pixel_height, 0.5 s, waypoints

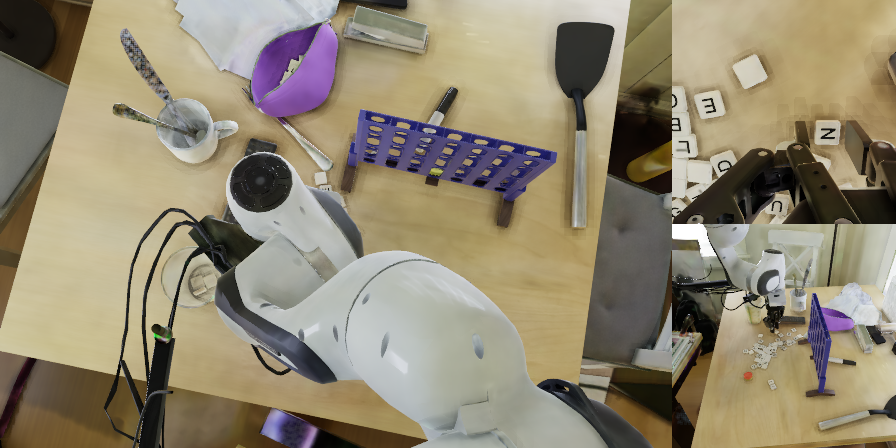R -78 1024 152, 0 100 -2, -67 2 74, 32. Camera 1051, 1 99 17, 100 -1 0

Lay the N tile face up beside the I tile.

R283236015502500500501
